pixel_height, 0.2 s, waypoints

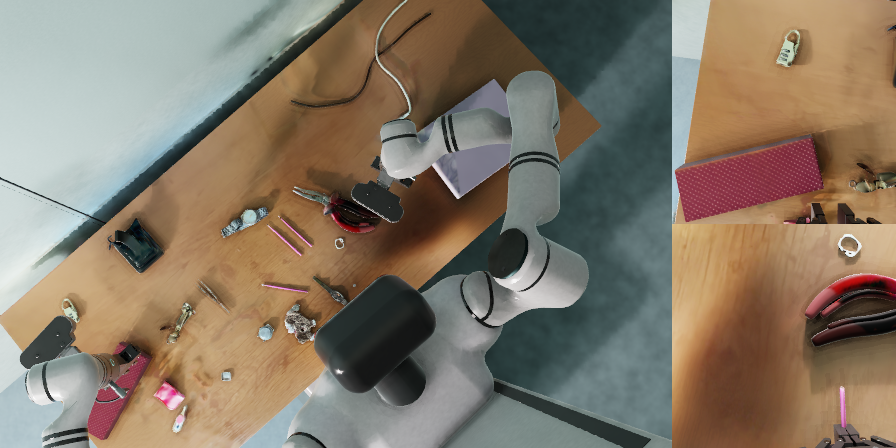R 110 1384 296, 3 100 6, -86 0 51, 3. L -389 1291 -79, -1 100 0, 67 0 74, 18. Camera 1419, 0 99 14, 100 0 0

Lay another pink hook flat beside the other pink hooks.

R391176036500500500497 L127365128500500500501
